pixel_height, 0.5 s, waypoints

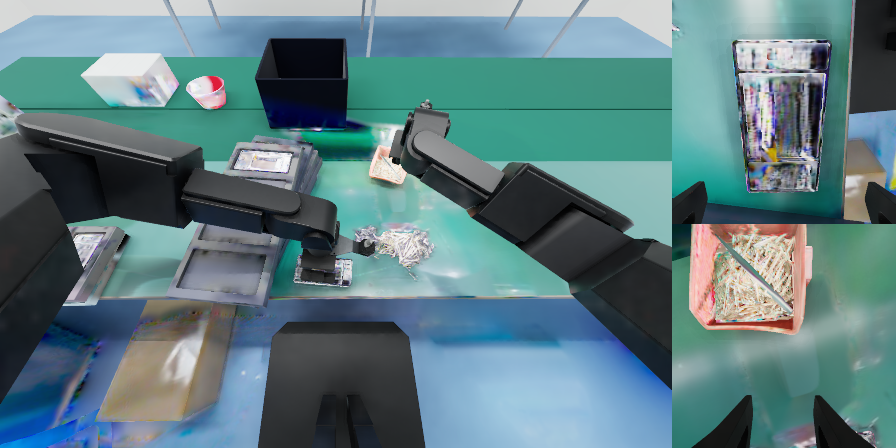R 189 407 419, 12 91 39, 95 1 -30, 34. L -30 471 170, -1 100 -2, -9 -2 -100, 89. Base. Camera 573, 0 87 49, 100 0 0

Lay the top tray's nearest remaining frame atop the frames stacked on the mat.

R406163166500500500501 L323251140502500498501 B500500500
